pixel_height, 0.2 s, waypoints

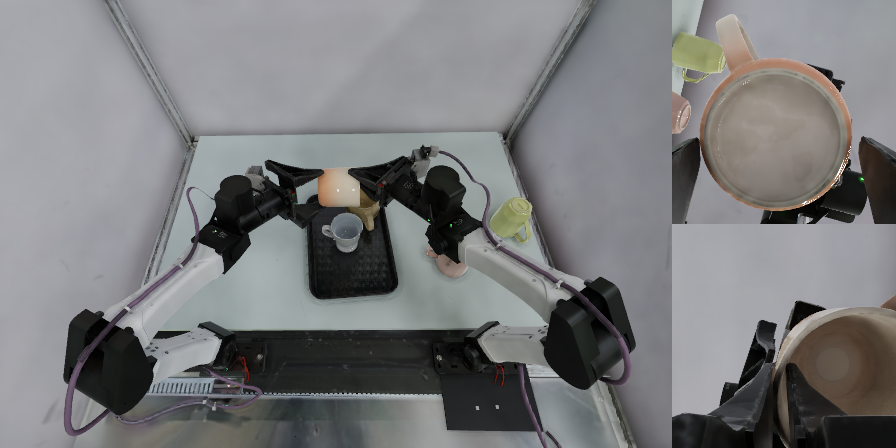R 31 538 446, -72 1 69, 2 100 0, 7. L -53 574 430, 71 19 68, -1 -96 27, 86. Camera 854, -2 86 51, 100 2 0

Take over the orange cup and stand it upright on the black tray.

R356173316500500500493 L310201275494509502501
